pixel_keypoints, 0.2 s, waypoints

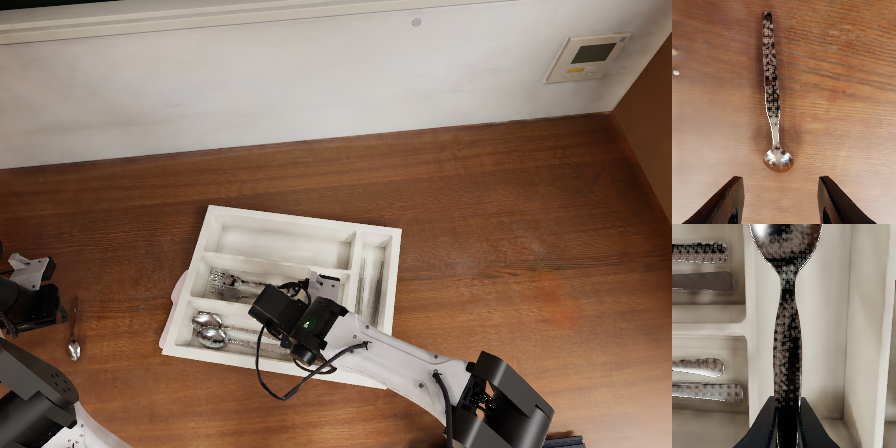R -42 196 823, -4 18 98, 98 18 1, 9. L -541 183 843, 2 46 89, 98 -20 8, 38. Camera 917, -2 -45 -89

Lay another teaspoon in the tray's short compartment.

R478664503474657503485660503 L178615503236638503203648502
